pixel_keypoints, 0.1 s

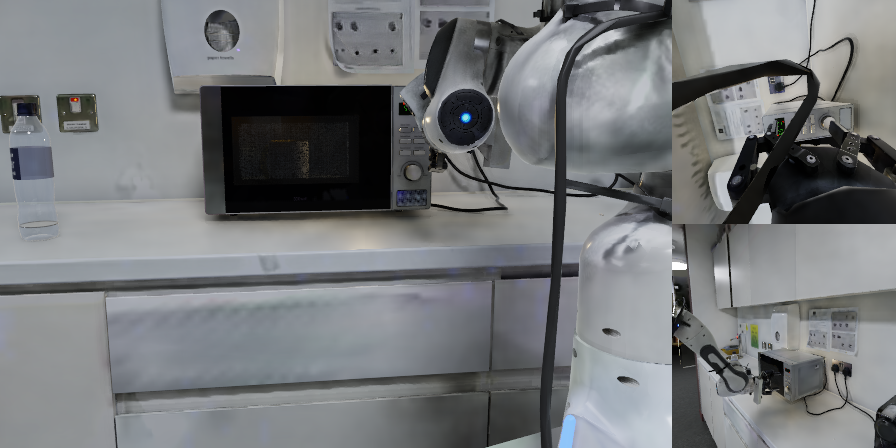R 183 -167 1127, 6 -10 99, -11 99 10, 88. Camera 214, -1 -98 -18

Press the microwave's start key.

R610353494606314494598399495
